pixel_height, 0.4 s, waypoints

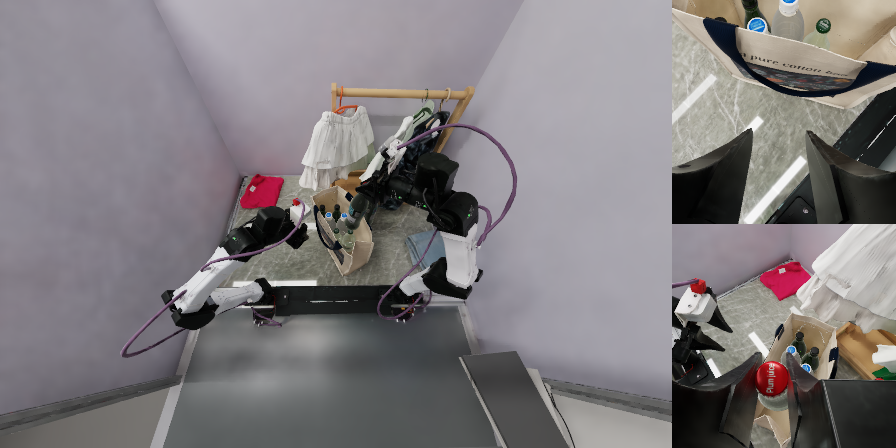R 84 427 379, -79 21 58, 60 1 80, 25. L -112 651 348, 59 57 57, 70 0 -72, 50. Camera 957, 2 86 51, 100 -2 0

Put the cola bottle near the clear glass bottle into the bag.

R354191489494500492475 L303232306500500500499
